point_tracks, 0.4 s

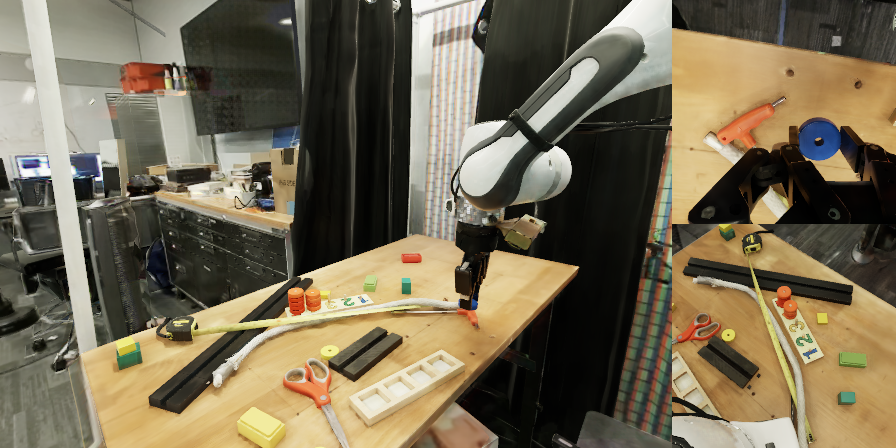R 272 155 687, 2 97 26, -63 21 -75, 36. Camera 406, -4 -97 -24
0: (475.1, 244.2, 0.656)
1: (474.3, 295.2, 0.708)
2: (465.3, 305.7, 0.667)

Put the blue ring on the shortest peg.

0: (438.8, 238.8, 0.698)
1: (438.5, 289.2, 0.742)
2: (435.9, 296.0, 0.710)
